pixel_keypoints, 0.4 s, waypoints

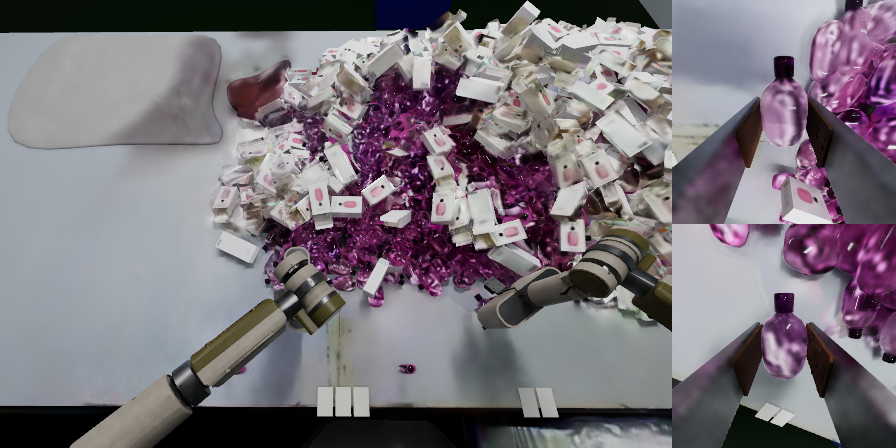R 349 193 688, -1 39 92, 84 -49 22, 35. L -74 180 699, -4 40 92, -10 -91 39, 36. Camera 773, -1 -43 -90

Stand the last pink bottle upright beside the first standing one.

R688673428640651459658637448 L471656437465621445459650466
